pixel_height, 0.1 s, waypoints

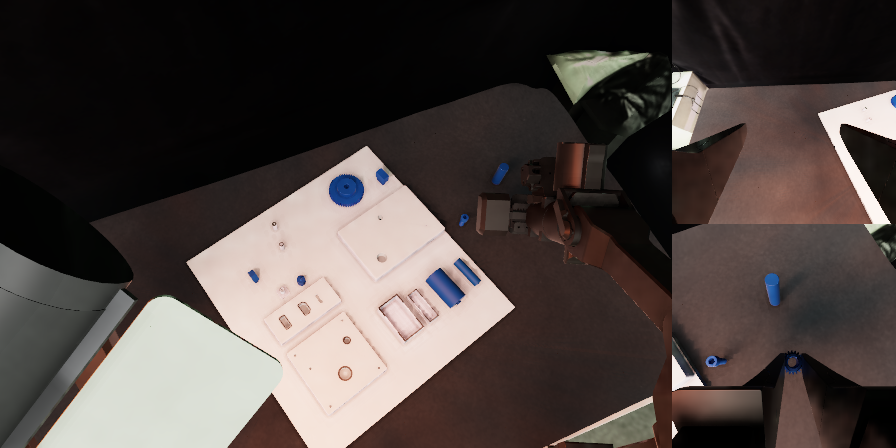R 301 714 346, 2 85 52, 100 0 -4, 13. L -304 499 101, -24 67 70, 95 1 32, 86. Camera 778, 0 91 42, 100 1 0

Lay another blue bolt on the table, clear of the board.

R523215051499500500493 L039339279500500500500
